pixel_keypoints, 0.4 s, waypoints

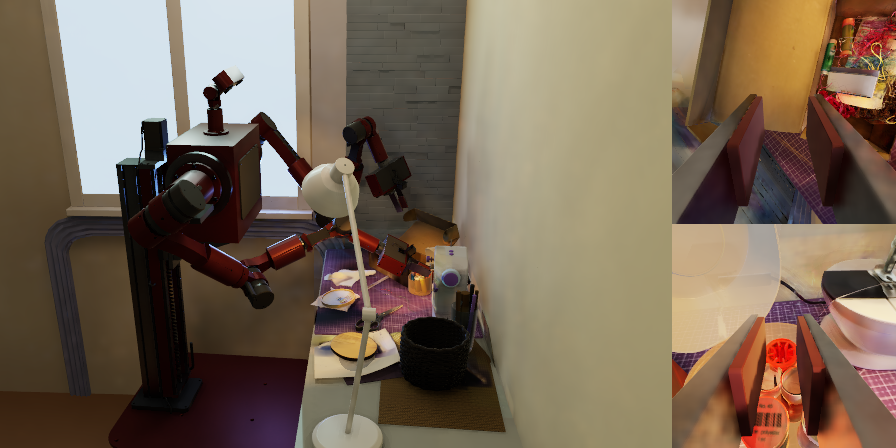R 271 141 1897, 90 44 2, -16 36 -92, 15. L 216 -59 2072, 40 89 20, -65 44 -62, 23. Camera 852, 0 -94 -34

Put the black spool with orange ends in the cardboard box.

R554537497589561495589567499 L551425499562478500568471497
